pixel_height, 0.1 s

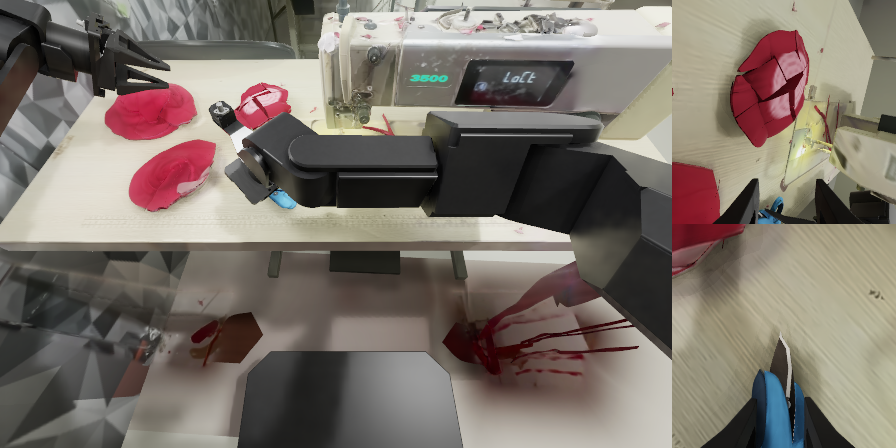R -141 374 307, -41 83 38, 67 -1 74, 24. L -307 274 462, 80 53 29, 50 -85 18, 29. Base. Camera 399, -1 86 50, 100 1 0

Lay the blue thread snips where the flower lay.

R258180018500500500490 L162075124500500500501
